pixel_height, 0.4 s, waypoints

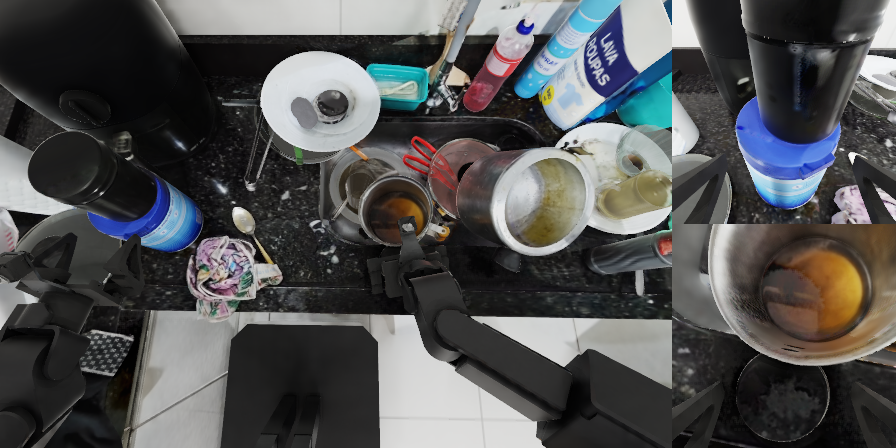R 122 598 84, -8 90 43, 98 -1 19, 99. L -368 441 92, 2 34 94, 100 -1 -2, 99. Camera 624, -1 97 26, 100 1 0

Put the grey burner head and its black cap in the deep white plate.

R399262018497499501501
